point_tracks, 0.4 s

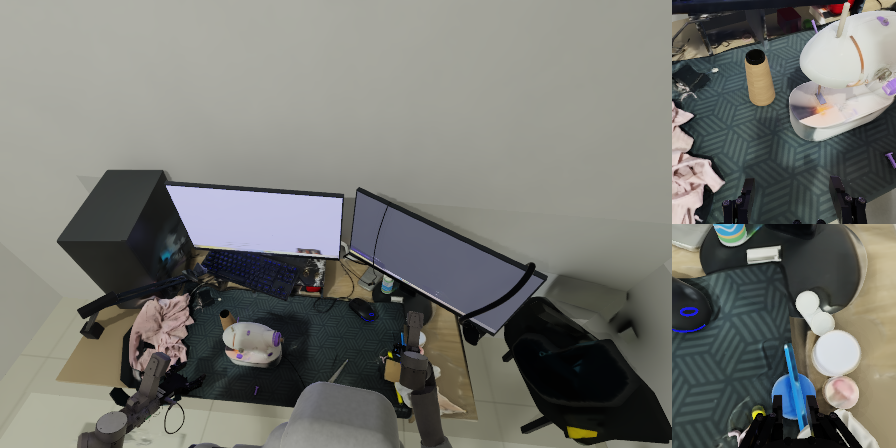R 238 427 1123, 10 13 99, 97 19 -12, 22. L -438 451 985, 35 -12 93, 90 34 -29, 70. Camera 1168, 3 -68 -73
0: (408.7, 356.4, 1.005)
1: (398.3, 345.3, 1.126)
2: (410.4, 348.2, 1.121)
10: (158.6, 396.2, 0.873)
11: (203.8, 378.8, 0.972)
12: (181.1, 364.9, 0.998)

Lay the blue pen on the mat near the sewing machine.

0: (408.6, 354.9, 1.016)
1: (398.4, 344.1, 1.137)
2: (410.4, 346.8, 1.132)
